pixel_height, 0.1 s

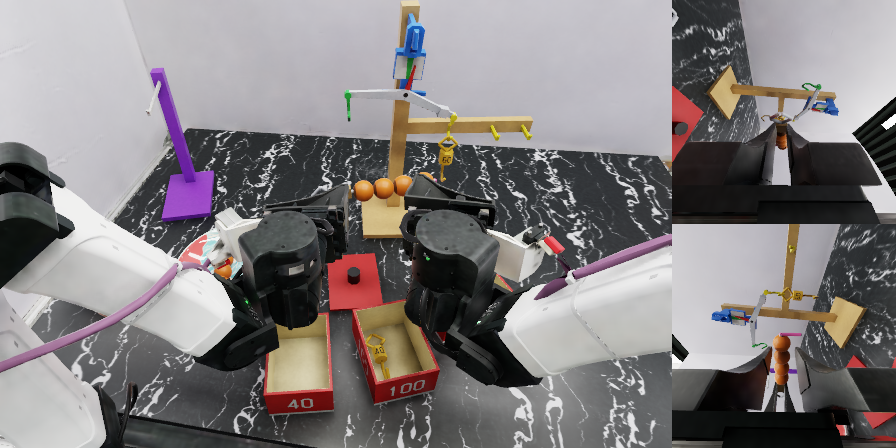R 111 362 443, 30 1 96, 11 99 -4, 38. L -7 368 448, 7 3 100, -8 -100 4, 15. Camera 552, -1 68 73, 100 2 0

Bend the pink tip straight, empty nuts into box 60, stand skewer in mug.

R420184192501498502499 L337197185500500500485
